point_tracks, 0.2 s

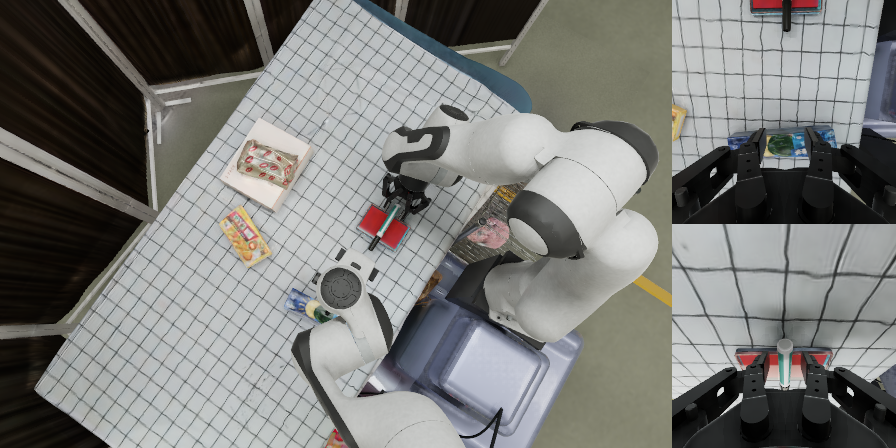R 159 -39 1272, -30 62 73, 84 53 -10, 36. L 10 164 1112, 0 17 98, 85 52 -10, 42. Camera 1283, -1 -17 -99
0: (414.3, 178.3, 1.185)
1: (386.6, 203.9, 1.275)
2: (404.5, 214.8, 1.269)
10: (340.3, 292.6, 0.994)
11: (351.5, 301.4, 1.109)
12: (328.8, 287.2, 1.115)

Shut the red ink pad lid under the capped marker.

0: (417.9, 172.7, 1.168)
1: (388.6, 198.3, 1.259)
2: (408.9, 210.7, 1.252)
10: (340.3, 292.5, 0.994)
11: (351.5, 301.4, 1.109)
12: (328.8, 287.2, 1.115)
